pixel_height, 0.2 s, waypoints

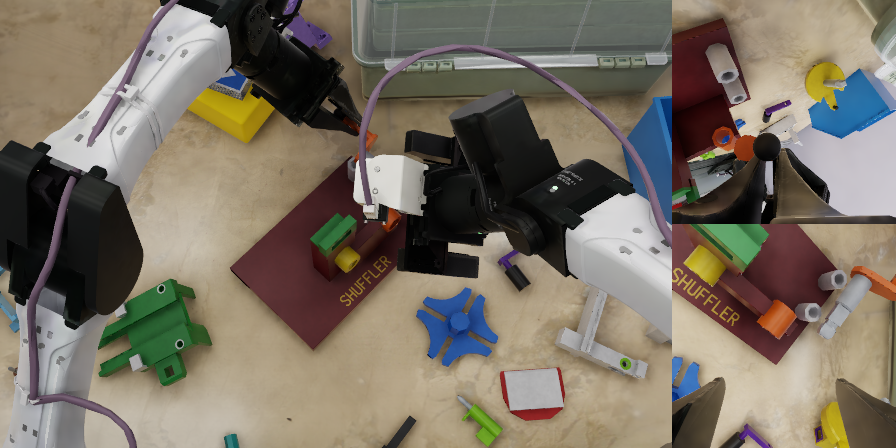R 92 737 311, -55 79 29, 8 -29 95, 89. L 6 719 417, 54 84 3, 62 -41 67, 10. Camera 849, -1 93 38, 100 1 0

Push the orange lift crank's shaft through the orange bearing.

R428213113500500500501 L338140095490502508490
